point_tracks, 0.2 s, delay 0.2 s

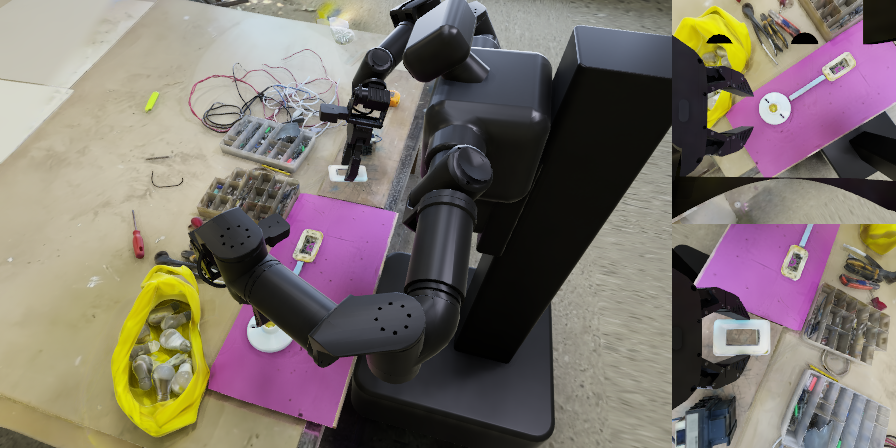R 34 -155 1355, -21 71 67, -10 -70 71, 71. L -172 178 939, 0 65 76, 64 58 -50, 62. Camera 995, 0 -66 -75
0: (357.1, 138.4, 1.275)
1: (349.0, 181.6, 1.323)
2: (345.5, 162.8, 1.387)
10: (244.2, 277.1, 0.848)
11: (264.2, 323.5, 0.918)
12: (242.5, 296.6, 0.960)

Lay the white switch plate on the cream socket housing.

0: (350.4, 144.1, 1.258)
1: (341.8, 184.6, 1.312)
2: (337.1, 174.7, 1.347)
10: (244.1, 277.2, 0.848)
11: (264.0, 323.6, 0.918)
12: (242.3, 296.6, 0.959)
